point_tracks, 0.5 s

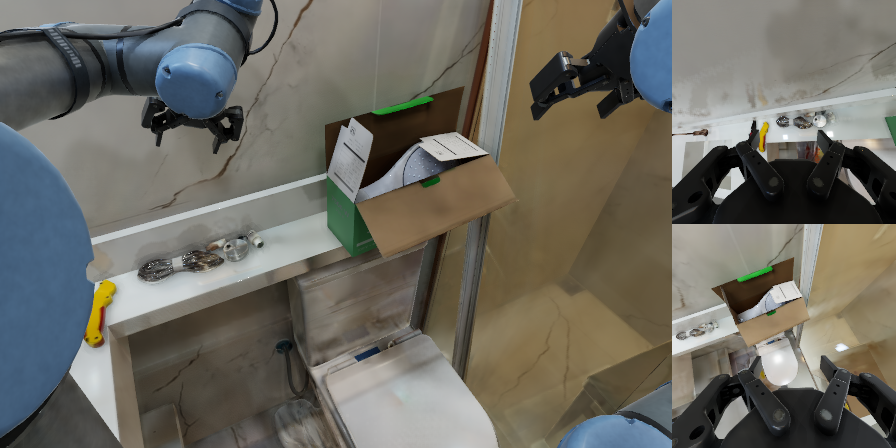R 309 -147 575, -7 33 94, 100 -5 9, 87. L -256 -134 739, -44 47 76, 88 5 48, 88. Camera 708, 0 -74 -67
0: (631.1, 50.2, 0.462)
1: (528.5, 114.6, 0.570)
2: (604.8, 112.7, 0.579)
10: (201.2, 97.5, 0.648)
11: (218.3, 150.4, 0.765)
12: (152.9, 141.7, 0.713)

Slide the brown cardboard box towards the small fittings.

10: (350.5, 150.2, 0.704)
11: (333.7, 171.4, 0.831)
12: (285.1, 165.7, 0.767)
